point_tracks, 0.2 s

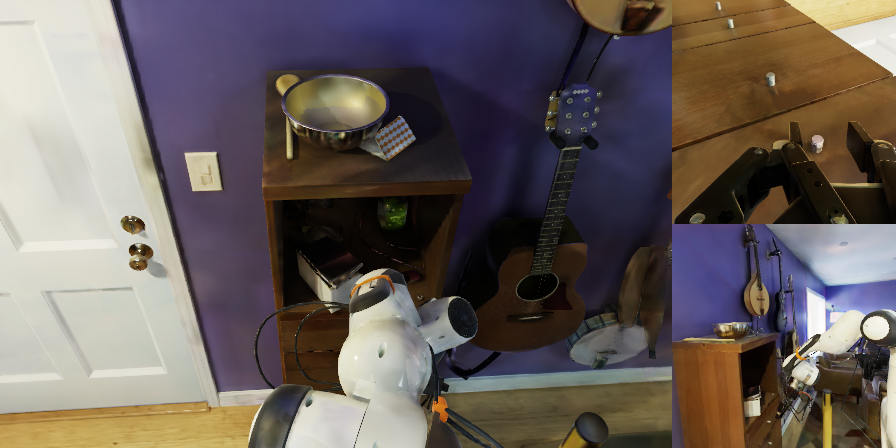R 71 269 1214, -41 33 85, -90 -28 -33, 39. Camera 1212, 1 -73 -69
0: (396.6, 338.6, 1.112)
1: (380.7, 350.1, 1.224)
2: (356.7, 344.4, 1.204)

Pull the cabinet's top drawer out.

0: (397.8, 336.4, 1.117)
1: (381.4, 347.2, 1.229)
2: (357.4, 341.7, 1.208)
